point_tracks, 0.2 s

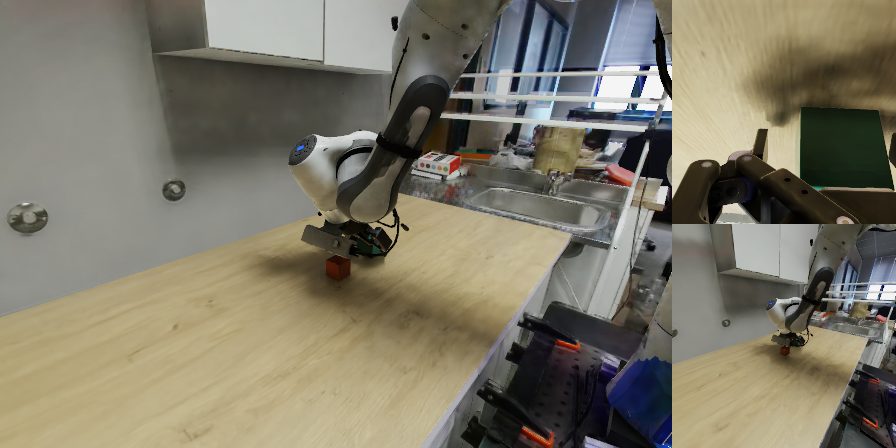R 89 61 842, 44 56 70, -72 -24 65, 88. Camera 374, 2 -93 -36
0: (352.0, 221.0, 0.758)
1: (389.1, 254.6, 0.807)
2: (355.0, 242.2, 0.877)

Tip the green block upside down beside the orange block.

0: (352.3, 216.1, 0.757)
1: (388.6, 249.0, 0.810)
2: (355.8, 236.7, 0.876)
